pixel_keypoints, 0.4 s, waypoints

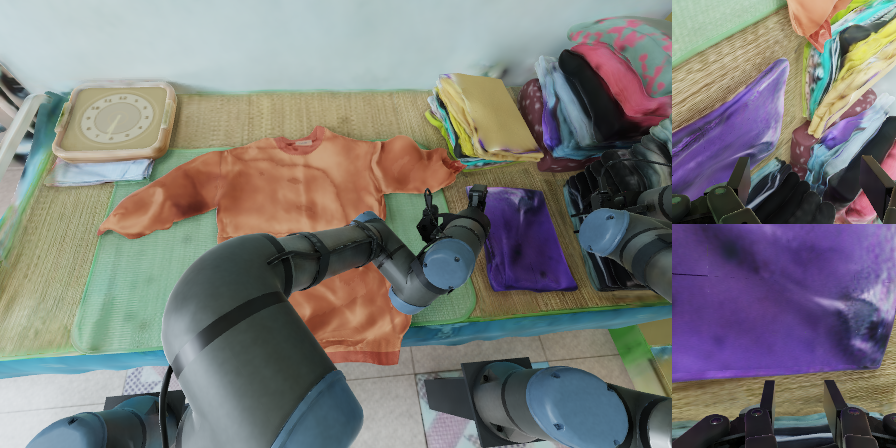R 599 -2 753, -4 16 99, -6 -99 15, 35. L 349 -40 738, 54 -36 76, -8 -92 -38, 75. Camera 781, 4 -45 -89

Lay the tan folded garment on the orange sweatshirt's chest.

R766421588725446583723419570 L626463565636406548632462562
